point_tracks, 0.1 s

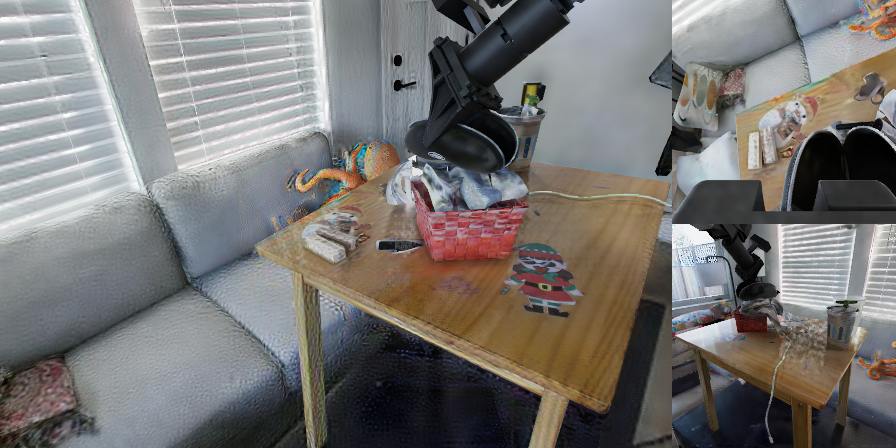R 133 -114 539, -59 44 67, 76 2 65, 8. Camera 328, -7 -88 -47
0: (512.0, 79.5, 0.458)
1: (427.3, 138.5, 0.529)
2: (439.5, 141.8, 0.548)

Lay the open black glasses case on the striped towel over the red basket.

0: (513.5, 77.3, 0.456)
1: (429.9, 137.1, 0.530)
2: (438.7, 139.6, 0.543)
